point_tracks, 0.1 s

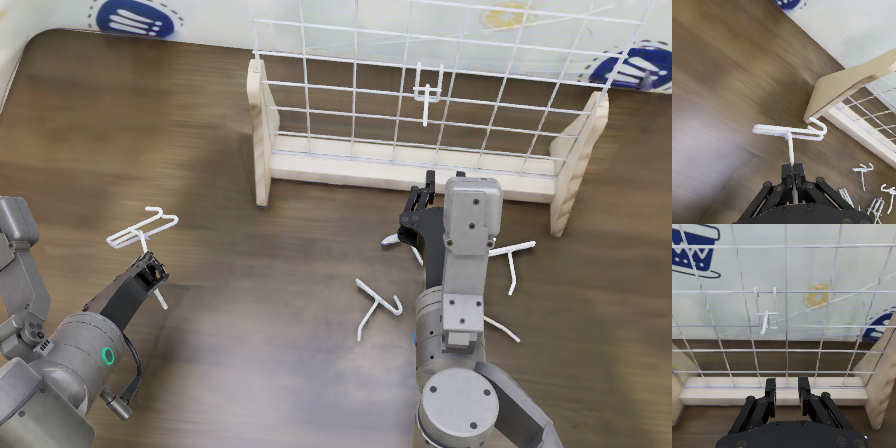R 106 -40 812, 6 -77 64, 100 4 -4, 21. L -184 38 810, 12 -41 91, 78 -53 -34, 3. Camera 905, 0 -43 -90
0: (448.7, 283.7, 0.736)
1: (423.8, 182.2, 0.813)
2: (466.6, 183.9, 0.812)
10: (99.2, 328.0, 0.701)
11: (154.1, 257.4, 0.806)
12: (137.3, 269.6, 0.814)

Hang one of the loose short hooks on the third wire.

0: (491.8, 315.1, 0.759)
1: (455.6, 220.1, 0.842)
2: (497.4, 219.5, 0.842)
10: (105.4, 287.7, 0.681)
11: (176.6, 218.3, 0.779)
12: (164.4, 230.2, 0.789)
